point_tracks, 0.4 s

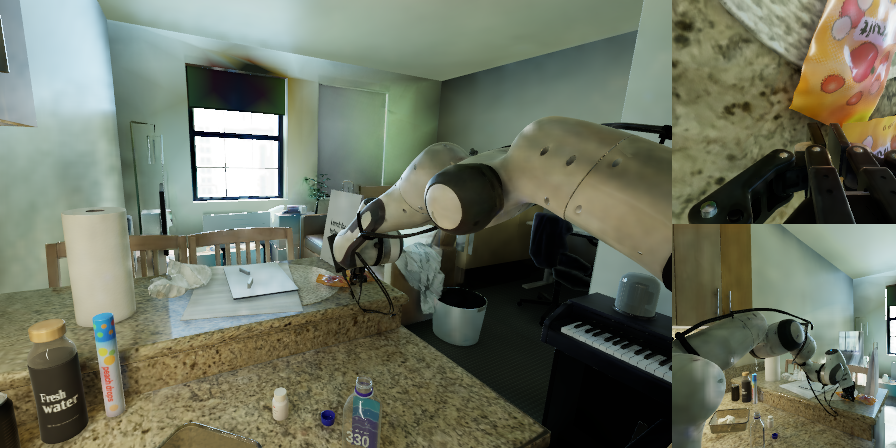R 58 191 1104, -16 72 67, -21 -69 69, 12. Camera 539, 3 -98 -19
0: (360.5, 257.3, 1.023)
1: (354.3, 284.3, 1.093)
2: (351.9, 276.7, 1.115)

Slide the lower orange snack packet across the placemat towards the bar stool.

0: (357.5, 250.5, 0.984)
1: (349.2, 282.3, 1.043)
2: (342.1, 267.6, 1.080)
